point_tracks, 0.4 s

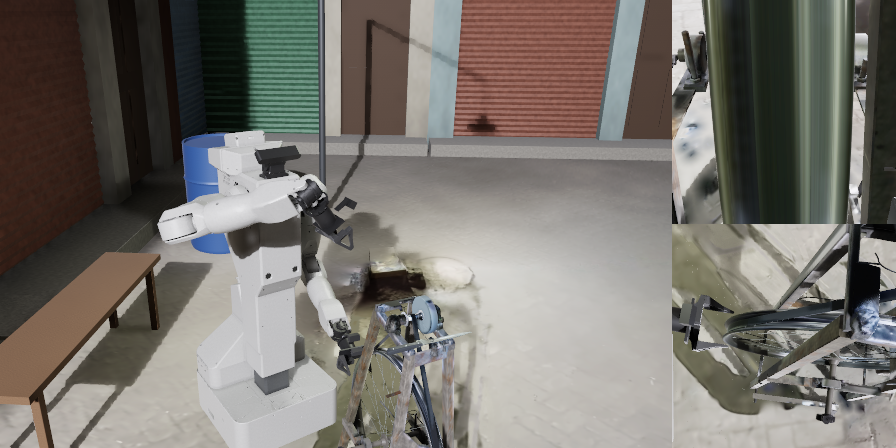R 20 56 1821, 49 69 54, 49 30 -82, 89. L 88 550 2217, 35 57 -75, -93 12 -34, 83. Base. Head 0 41. Camera 1840, 0 -94 -34
0: (322.9, 215.1, 1.756)
1: (333.8, 236.5, 1.866)
2: (351.3, 248.1, 1.776)
10: (347.9, 347.6, 2.307)
11: (346.8, 373.5, 2.199)
12: (372.0, 367.9, 2.235)
base: (0.000, 0.000, 0.000)
head: (0.000, 0.715)

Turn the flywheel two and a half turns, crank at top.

0: (322.9, 215.1, 1.756)
1: (333.7, 236.4, 1.866)
2: (351.4, 248.1, 1.776)
10: (346.0, 362.8, 2.356)
11: (345.2, 384.8, 2.238)
12: (370.2, 378.9, 2.273)
